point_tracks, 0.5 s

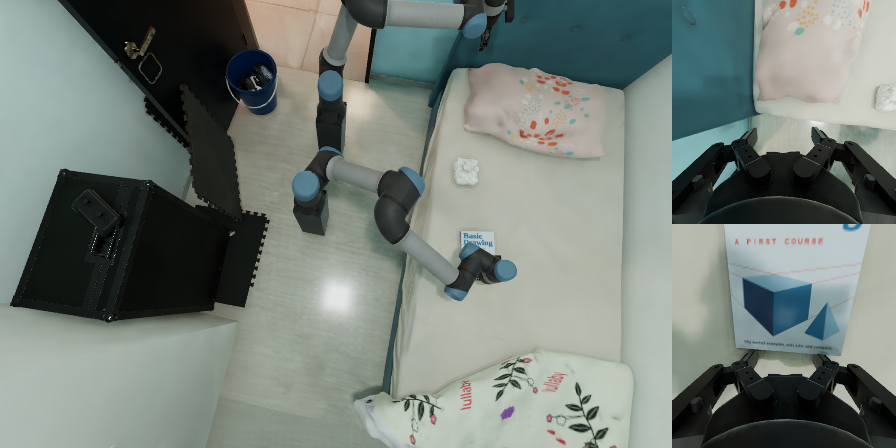R 643 244 1383, 10 27 96, 99 -1 -10, 85. L 625 -790 1320, 18 22 96, -12 97 -20, 85. Camera 1881, 0 -23 -97
0: (488.5, 275.2, 1.268)
1: (466.4, 278.0, 1.388)
2: (490.6, 278.1, 1.378)
10: (489.5, 16.3, 1.205)
11: (480.8, 51.0, 1.310)
12: (481.3, 30.3, 1.331)

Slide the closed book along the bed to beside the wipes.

0: (487.0, 264.3, 1.274)
1: (465.2, 268.1, 1.395)
2: (489.4, 268.0, 1.384)
